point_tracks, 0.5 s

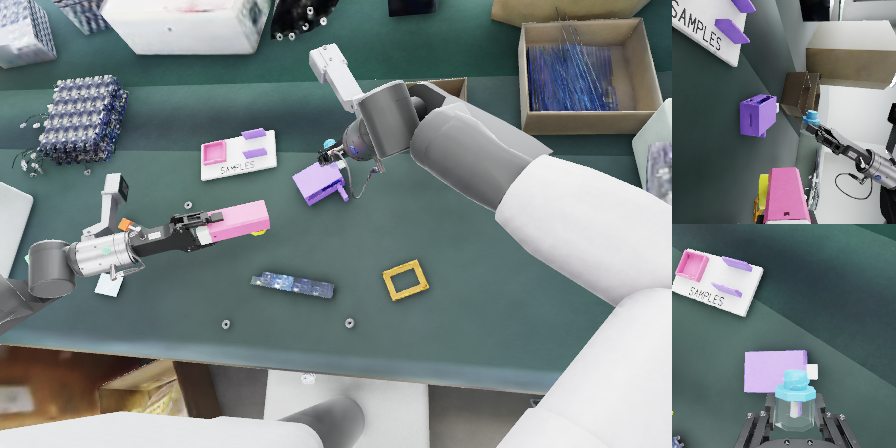R 1 -123 711, -24 1 97, 90 -36 23, 35. L -208 3 689, 94 -25 24, 8 -52 -85, 40. Camera 737, -18 -33 -92
0: (356.2, 141.4, 0.595)
1: (322.9, 160.7, 0.705)
2: (350.3, 150.9, 0.717)
10: (145.0, 243.7, 0.660)
11: (214.2, 216.7, 0.664)
12: (220.2, 234.4, 0.715)

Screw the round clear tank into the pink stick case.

0: (371.6, 150.6, 0.592)
1: (327.6, 160.3, 0.693)
2: (344.9, 147.1, 0.705)
10: (150.9, 245.3, 0.660)
11: (220.5, 219.6, 0.669)
12: (225.2, 234.3, 0.709)
